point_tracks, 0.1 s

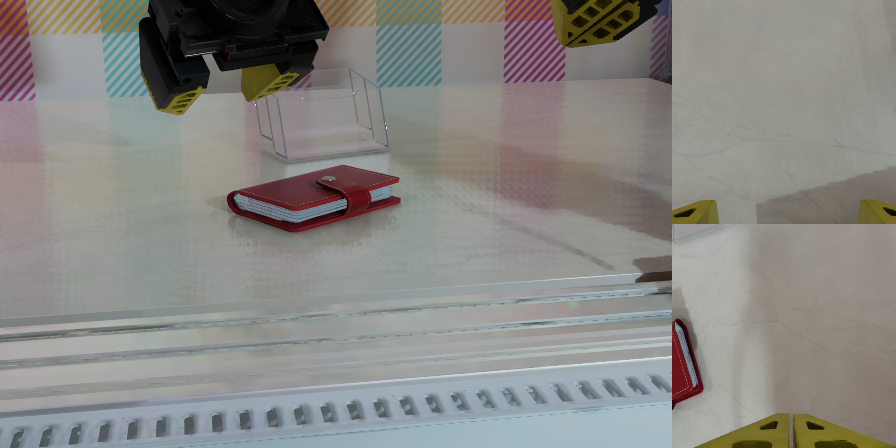R 177 -146 678, -52 69 50, 84 31 45, 0. L -85 -94 637, -29 52 81, 86 -23 45, 50. Camera 180, -1 -95 -30
0: (685.5, -108.3, 0.618)
1: (561.6, 25.4, 0.673)
2: (580.7, 36.2, 0.682)
10: (251.5, -35.1, 0.541)
11: (259.9, 84.3, 0.653)
12: (169.2, 100.0, 0.621)

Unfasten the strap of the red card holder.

0: (680.7, -124.6, 0.606)
1: (555.0, 15.7, 0.641)
2: (573.8, 29.5, 0.650)
10: (309.8, -33.0, 0.528)
11: (288.5, 96.5, 0.635)
12: (201.7, 108.8, 0.596)
